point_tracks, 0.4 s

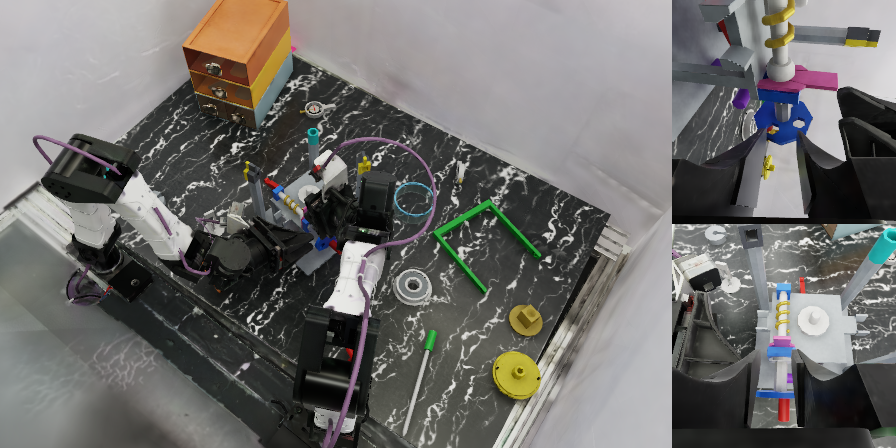R -42 -31 1098, -66 -37 66, 71 -60 37, 31. L -63 33 1138, 71 -47 51, 14 -62 -77, 29. Camera 1105, 1 -53 -85
0: (356.8, 231.3, 1.019)
1: (304.8, 215.9, 1.088)
2: (323.8, 200.2, 1.107)
10: (257.6, 271.3, 1.076)
11: (305.8, 232.8, 1.119)
12: (303.4, 247.7, 1.157)

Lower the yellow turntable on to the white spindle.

0: (364.0, 237.7, 1.008)
1: (315.5, 218.3, 1.085)
2: (336.6, 205.0, 1.102)
10: (257.5, 271.6, 1.076)
11: (305.9, 233.1, 1.119)
12: (303.4, 248.1, 1.157)
